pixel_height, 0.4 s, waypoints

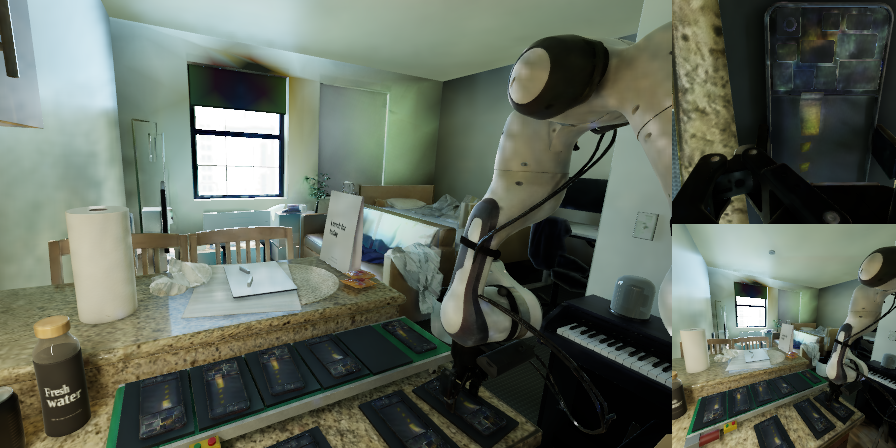R 308 536 651, 0 100 0, -85 0 -53, 76. Camera 547, 1 20 98, 100 -4 0

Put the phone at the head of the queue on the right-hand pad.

R462402013500500500489
